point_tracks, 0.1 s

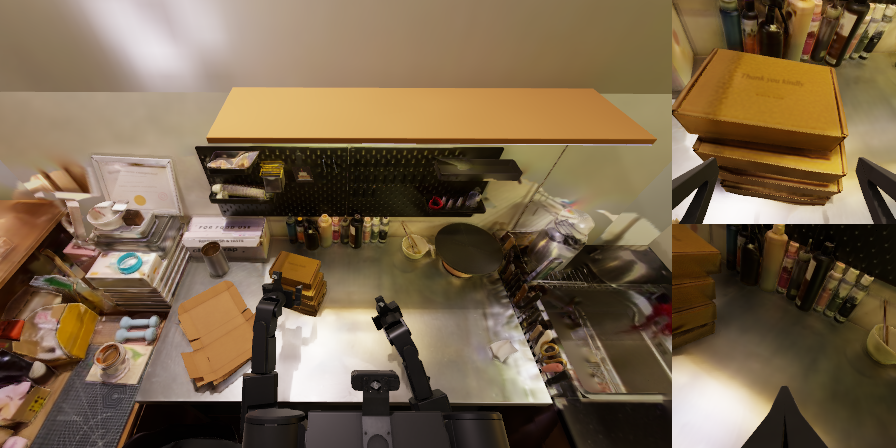R 155 289 1148, -28 -41 87, 89 -46 7, 0. L -181 239 1182, 25 -27 93, 97 7 -24, 99. Camera 1235, 0 -68 -73
0: (392.0, 324.4, 1.044)
1: (375.4, 303.2, 1.148)
2: (380.2, 300.6, 1.149)
10: (274.9, 302.7, 1.070)
11: (303.3, 288.5, 1.167)
12: (274.3, 284.9, 1.196)

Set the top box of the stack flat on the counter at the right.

0: (376.9, 318.2, 1.053)
1: (359.0, 299.8, 1.154)
2: (363.2, 296.4, 1.156)
10: (266.9, 289.6, 1.088)
11: (296.6, 278.5, 1.182)
12: (268.8, 275.2, 1.217)
